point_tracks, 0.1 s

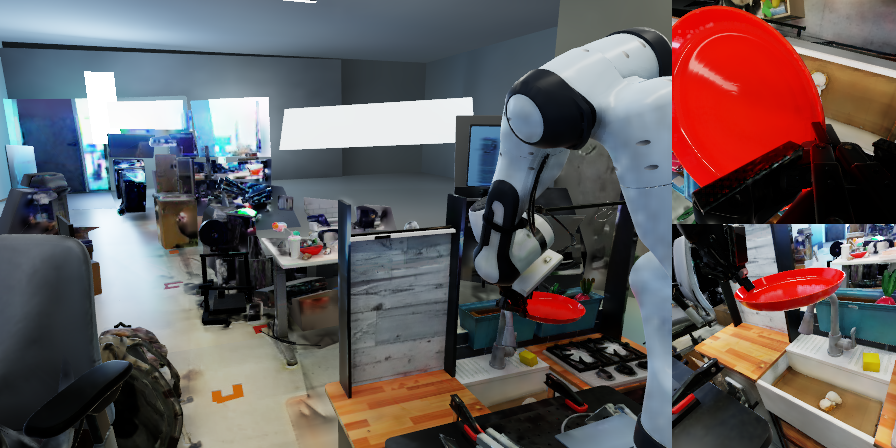R 480 228 1079, 43 80 41, -76 57 -32, 3. Camera 747, 0 -97 -23
0: (510.6, 277.5, 1.030)
1: (525.7, 309.8, 1.082)
2: (520.2, 315.5, 1.075)

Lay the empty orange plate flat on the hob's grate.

0: (535.7, 270.9, 1.065)
1: (546.7, 302.6, 1.120)
2: (542.4, 307.4, 1.114)
